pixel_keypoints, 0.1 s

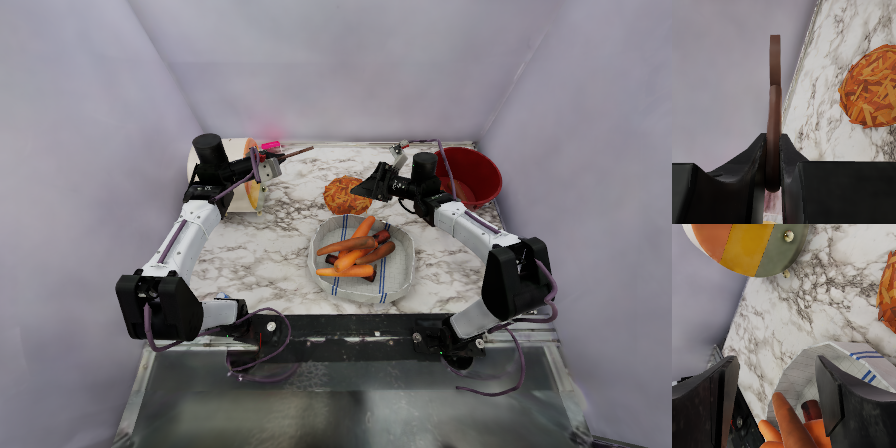R 70 -99 784, -84 -28 46, 48 1 88, 58. L -147 -180 728, 83 -39 39, 30 91 28, 10. Camera 853, 0 -49 -87

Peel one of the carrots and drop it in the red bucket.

R567470484520476498534469501 L380422443429412446426402460
